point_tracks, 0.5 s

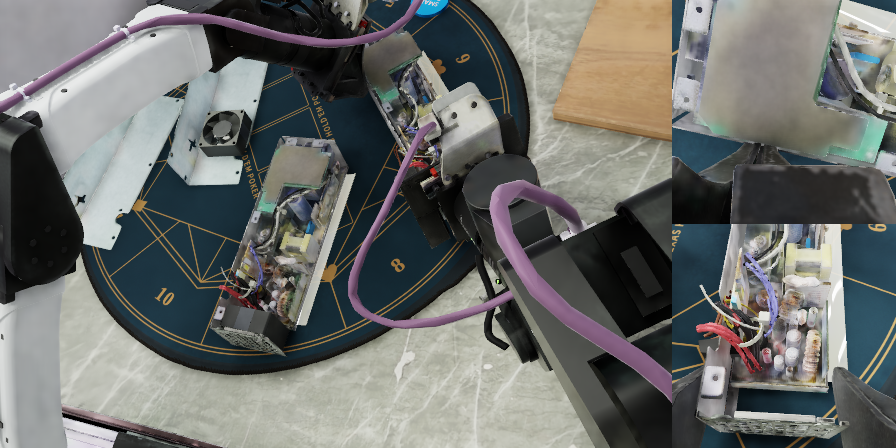R 122 -54 767, -30 -61 73, 86 -50 -6, 66. L 28 -165 869, 72 0 70, 54 64 -55, 0. Camera 701, -31 -46 -83
0: (507.3, 244.5, 0.679)
1: (417.1, 192.8, 0.769)
2: (489.4, 151.1, 0.764)
10: (281.6, 69.0, 0.785)
11: (364.1, 88.8, 0.864)
12: (354.7, 79.8, 0.875)

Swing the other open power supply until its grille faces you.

0: (462.5, 280.0, 0.669)
1: (403.7, 198.2, 0.757)
2: (474.8, 177.0, 0.743)
10: (287.6, 65.0, 0.786)
11: (373.4, 89.7, 0.858)
12: (365.6, 79.5, 0.869)
